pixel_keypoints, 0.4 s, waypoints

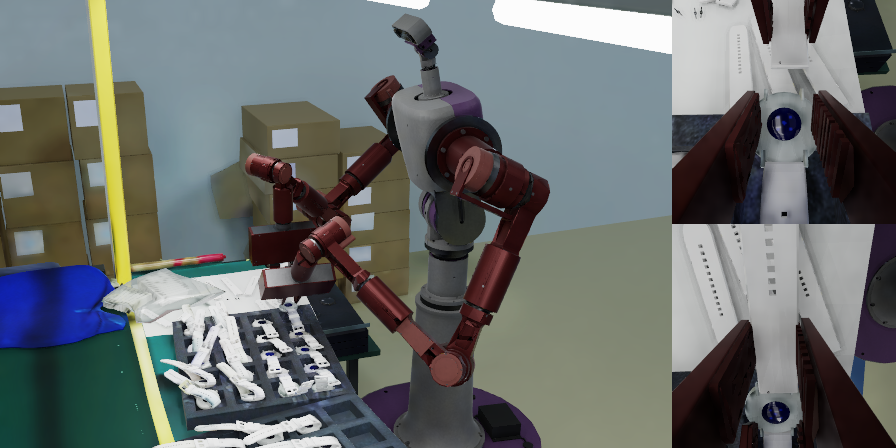R -127 151 1902, -1 90 43, 96 -10 25, 19. L -111 178 1845, -20 41 89, 96 -8 25, 25. Base. Camera 861, 0 -94 -34

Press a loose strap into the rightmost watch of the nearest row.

R448526500445592501452591499 L461590499461614499445616500 B500500500
